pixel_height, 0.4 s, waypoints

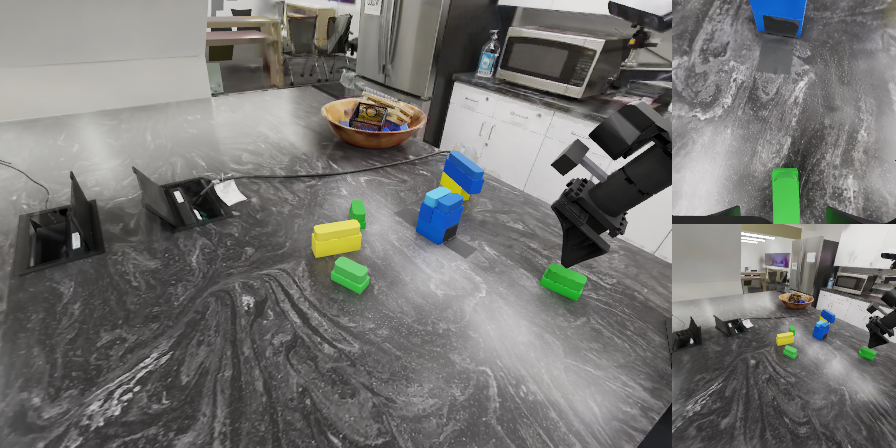R 429 368 467, -34 90 29, 66 1 75, 74. Camera 454, 3 58 82, 100 -5 0

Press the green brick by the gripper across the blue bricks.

R598263081503495502500
